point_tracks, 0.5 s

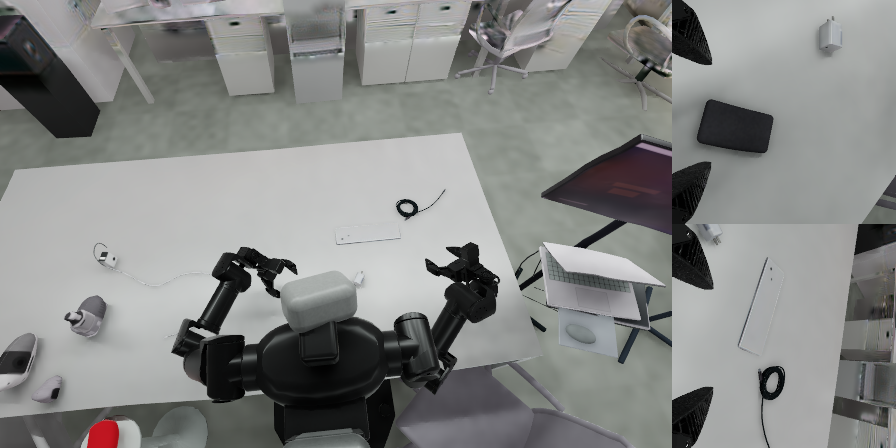R 372 109 1282, -40 -34 85, 88 -41 24, 92. L -176 253 1385, 57 56 60, -40 83 -40, 92. Camera 1415, -2 -48 -88
0: (457.0, 267.3, 1.180)
1: (422.5, 259.4, 1.269)
2: (446.7, 246.5, 1.296)
10: (272.6, 272.0, 1.313)
11: (286.6, 298.8, 1.362)
12: (298.9, 273.9, 1.407)

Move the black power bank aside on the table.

10: (280.1, 271.8, 1.314)
11: (289.8, 300.3, 1.360)
12: (305.7, 277.4, 1.404)
